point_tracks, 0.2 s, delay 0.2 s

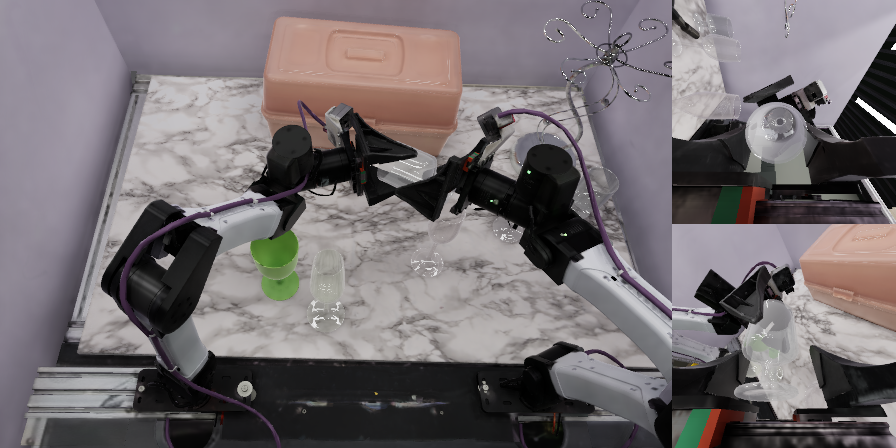R 133 -70 798, -80 -45 39, 56 -34 76, 91. L 112 -91 794, 97 -23 8, -8 -60 -80, 68. Camera 936, 3 -49 -87
0: (487.3, 213.7, 0.751)
1: (402.8, 190.2, 0.756)
2: (432.8, 171.5, 0.840)
10: (333.2, 183.5, 0.784)
11: (407.1, 146.7, 0.759)
12: (405.2, 185.1, 0.829)

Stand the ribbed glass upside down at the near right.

0: (488.1, 208.6, 0.740)
1: (403.5, 182.7, 0.744)
2: (433.1, 163.6, 0.824)
10: (333.2, 183.7, 0.785)
11: (406.6, 156.5, 0.776)
12: (405.6, 176.9, 0.813)
